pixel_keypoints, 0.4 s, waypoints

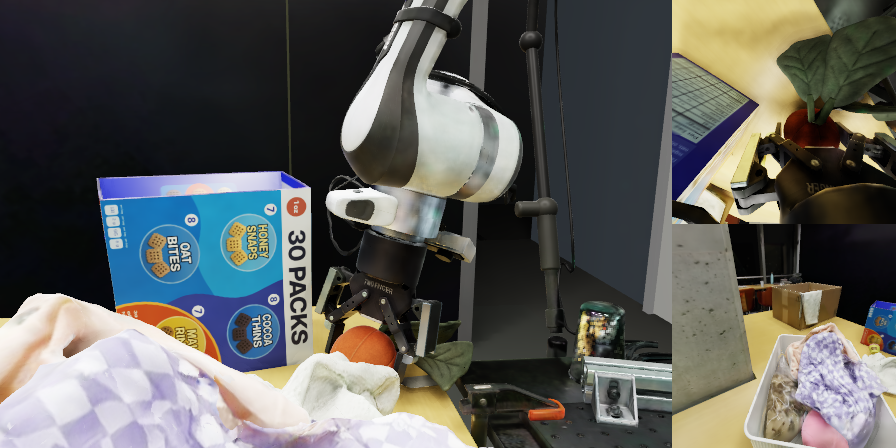R 31 171 749, -24 96 12, 81 26 -53, 88. Camera 357, 0 -98 -22

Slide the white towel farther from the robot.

R576435481511562484593606479
